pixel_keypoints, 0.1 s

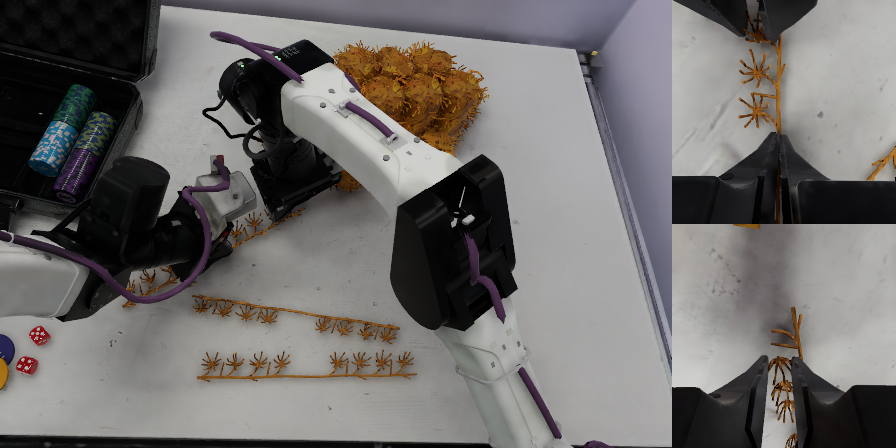R -79 -23 787, 6 41 91, 44 81 -39, 18. L -146 30 757, 61 -10 79, 56 76 -34, 3. Camera 717, 13 -47 -87

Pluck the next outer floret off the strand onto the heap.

R433387465445448466452468473 L313555500395544501388527499
